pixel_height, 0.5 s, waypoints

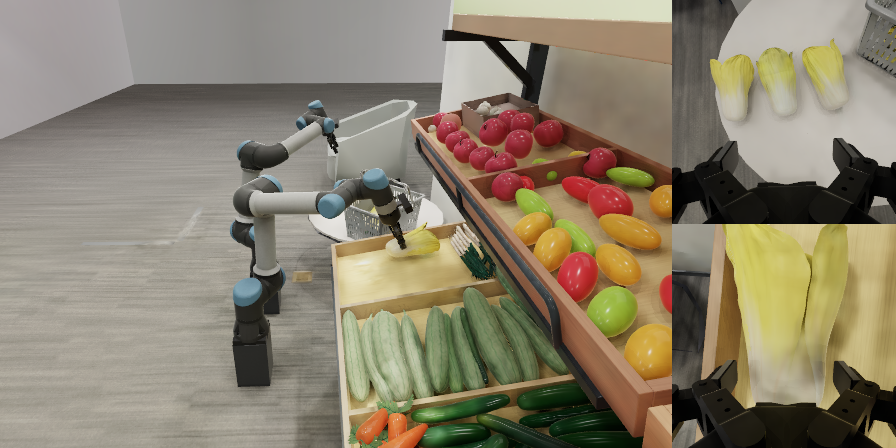R 234 760 1414, 37 91 19, 16 14 -98, 85. L 4 743 2508, 42 90 9, -3 12 -99, 85. Camera 1091, 0 44 90, 100 0 0

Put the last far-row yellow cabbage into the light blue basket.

R404245306500500500501 L337149348500500500501
